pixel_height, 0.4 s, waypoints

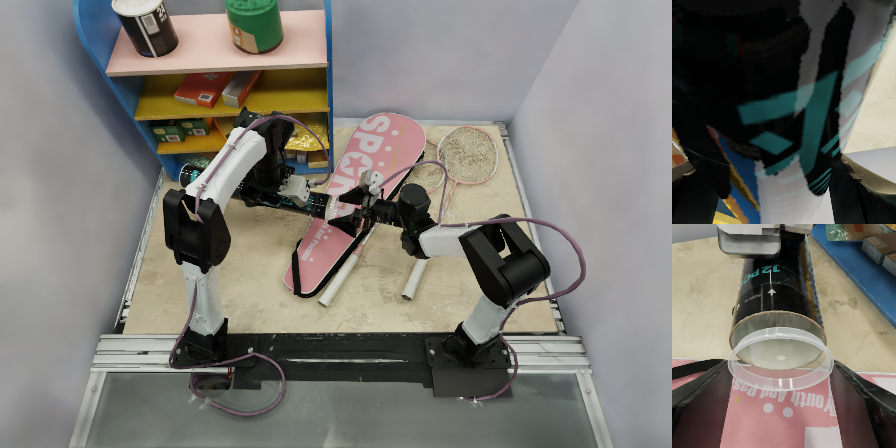R 0 791 483, -96 2 27, 27 1 96, 66. L -206 800 536, -9 100 0, -26 -2 -97, 66. Camera 954, 0 87 49, 100 0 0

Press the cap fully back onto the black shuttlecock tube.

R334209166500500500460 L257194154500500500459
